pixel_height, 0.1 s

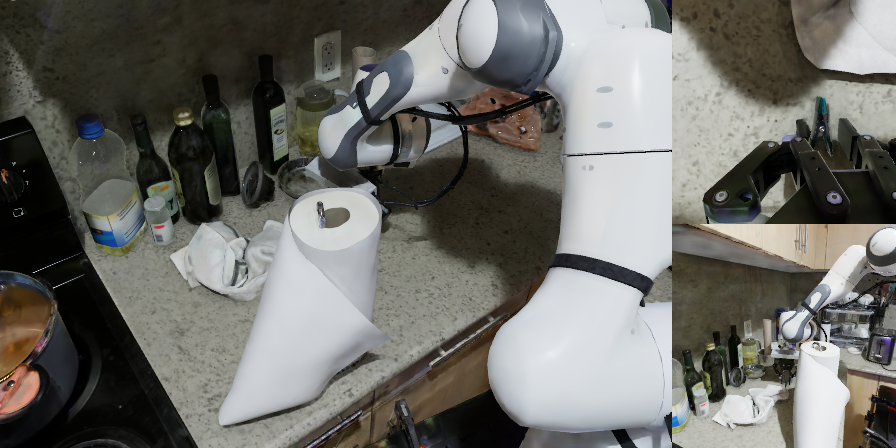R 35 831 854, -11 98 -14, -76 0 64, 34. Camera 846, 0 69 73, 100 0 0

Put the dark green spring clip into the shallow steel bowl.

R354233016500500500466
